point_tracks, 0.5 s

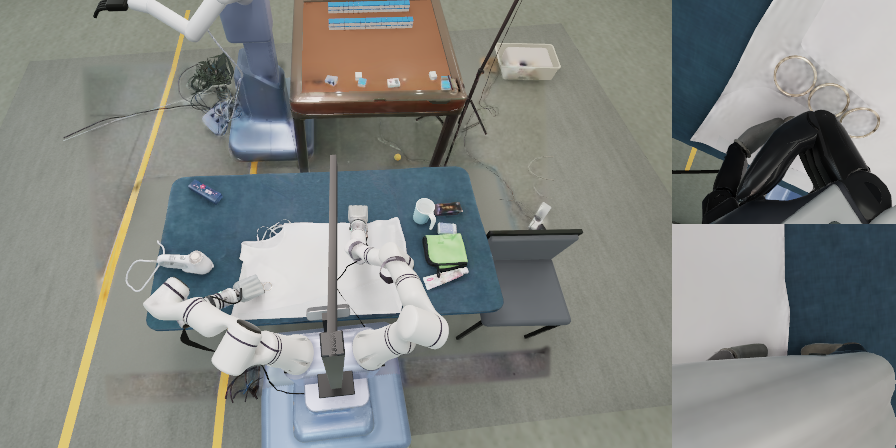R 66 -3 1545, -36 38 85, 3 -91 42, 33, tips -17 94 121, -32 123 144, -28 70 86, -43 79 73, -62 80 69. L -328 283 1404, -1 65 76, 84 -41 36, 0, tips 13 99 104, 41 101 135, 33 78 77, 44 84 63, 57 82 49. Camera 1375, -1 -47 -88
0: (363.4, 211.7, 1.443)
1: (351.4, 228.9, 1.534)
2: (351.5, 217.7, 1.556)
3: (-0.017, 0.094, 0.121)
4: (-0.032, 0.123, 0.144)
5: (-0.028, 0.070, 0.086)
6: (-0.043, 0.079, 0.073)
7: (-0.062, 0.080, 0.069)
10: (246.6, 280.1, 1.313)
11: (254.5, 295.1, 1.408)
12: (249.7, 297.5, 1.400)
13: (0.013, 0.099, 0.104)
14: (0.041, 0.101, 0.135)
15: (0.033, 0.078, 0.077)
16: (0.044, 0.084, 0.063)
17: (0.057, 0.082, 0.049)

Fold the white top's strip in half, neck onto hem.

0: (363.0, 212.6, 1.449)
1: (350.9, 226.1, 1.546)
2: (351.0, 222.0, 1.555)
3: (-0.014, 0.099, 0.111)
4: (-0.031, 0.110, 0.139)
10: (246.3, 280.0, 1.313)
11: (254.1, 295.0, 1.408)
12: (249.4, 297.5, 1.401)
13: (0.013, 0.099, 0.105)
14: (0.041, 0.101, 0.134)
